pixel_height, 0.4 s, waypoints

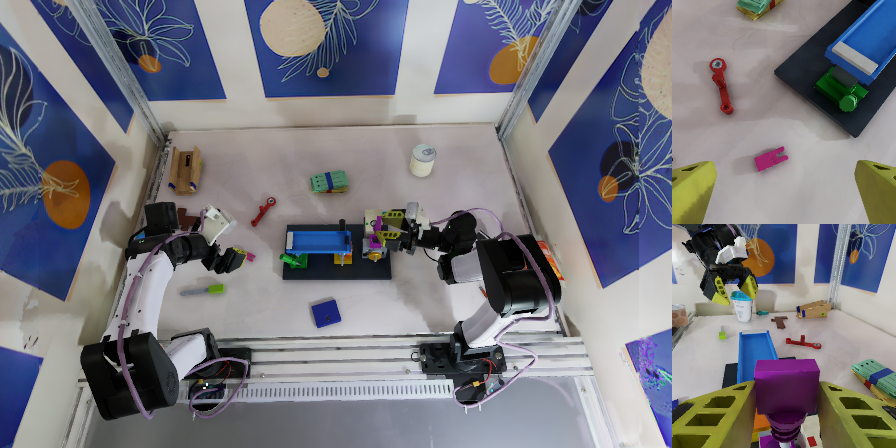R 95 785 452, -97 -1 25, 25 -3 97, 34. L -272 806 424, 54 69 48, 67 -1 -74, 85. Camera 949, -2 86 51, 100 2 0

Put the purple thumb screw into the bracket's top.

R380230152497500500466 L233242142500500500501
